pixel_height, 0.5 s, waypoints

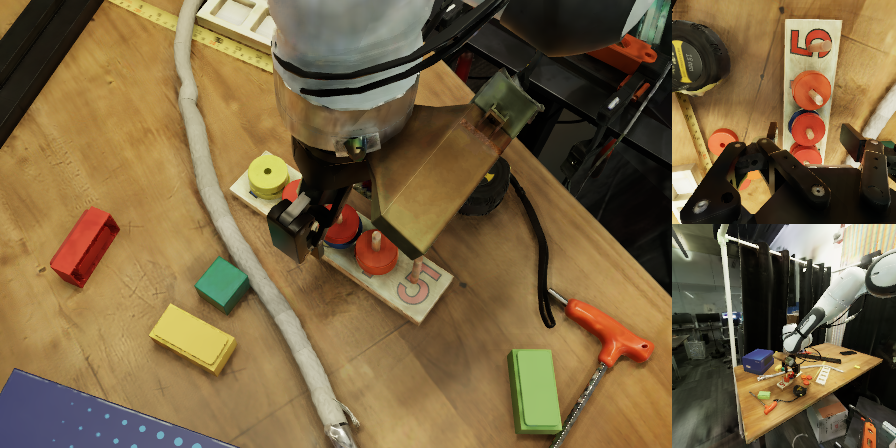R 3 509 264, 0 100 0, -61 0 -79, 66. Camera 546, 0 89 45, 100 0 0

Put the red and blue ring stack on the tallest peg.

R339219037500500499458
